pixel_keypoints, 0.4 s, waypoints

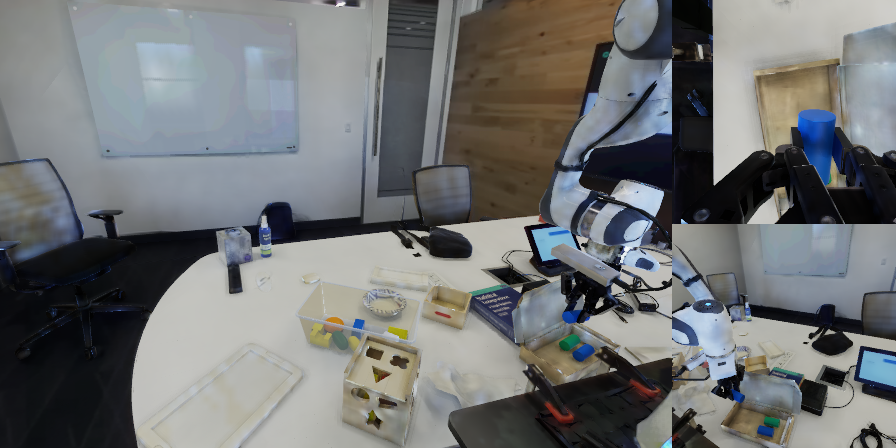R 607 229 829, -13 91 40, -30 -42 86, 29. Camera 679, 2 -93 -36

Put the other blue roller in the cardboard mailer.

R748622569727674596721665563
